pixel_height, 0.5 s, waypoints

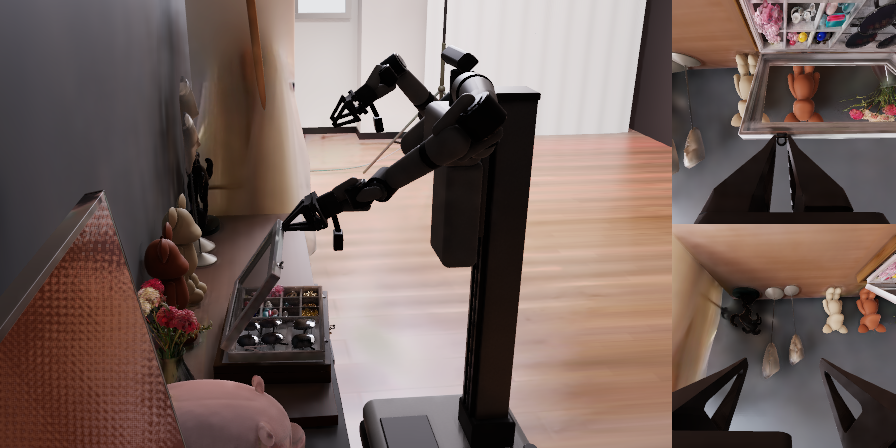R -2 439 2063, -78 62 -8, 8 -2 -100, 89. L -114 591 1607, -89 45 -4, 4 -1 -100, 14. Camera 838, 0 34 94, 100 0 0

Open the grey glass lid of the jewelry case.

L265215273502500469495
